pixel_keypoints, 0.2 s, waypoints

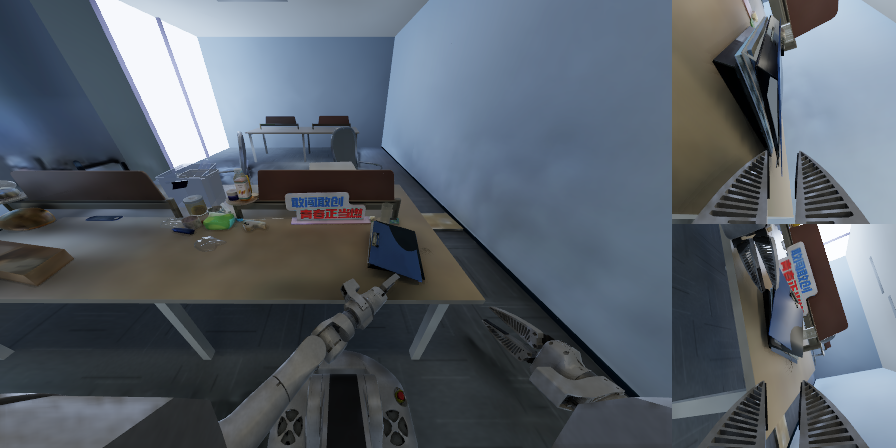R 455 272 546, -23 -31 92, 20 -94 -27, 39. L 219 214 716, 72 -28 63, 25 -75 -62, 32. Base. Camera 636, 0 -84 -55

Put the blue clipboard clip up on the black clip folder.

R706698501650652503661625498 L534617466557584464549598475 B499500500
